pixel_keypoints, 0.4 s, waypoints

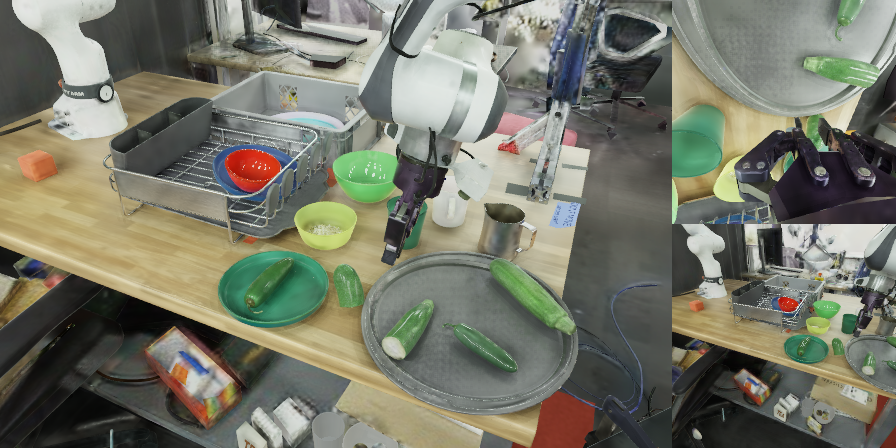R 92 47 852, -25 89 39, -35 29 -89, 30. Camera 602, 0 -83 -56

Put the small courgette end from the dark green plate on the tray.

R573455461540528496525562453
